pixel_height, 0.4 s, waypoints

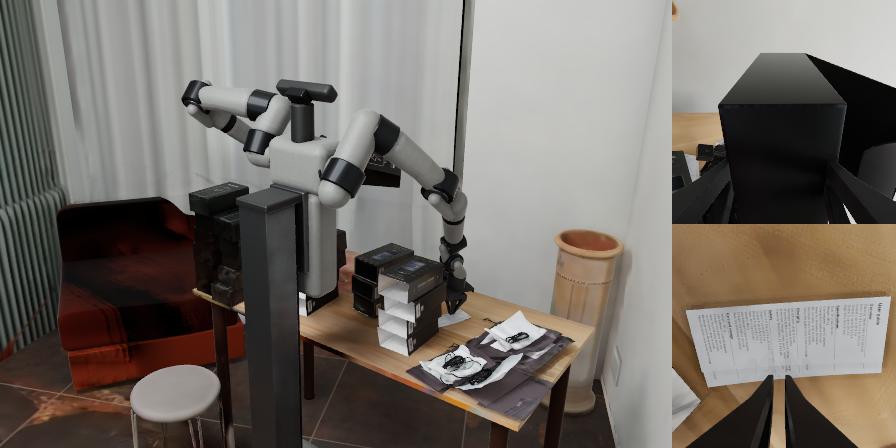R 365 929 1747, -5 99 9, 92 2 38, 7. L 32 504 1928, 100 4 -9, -2 -82 -58, 52. Camera 969, 0 34 94, 100 0 0

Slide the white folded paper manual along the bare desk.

R460282136501501498537 L346165465500500500493
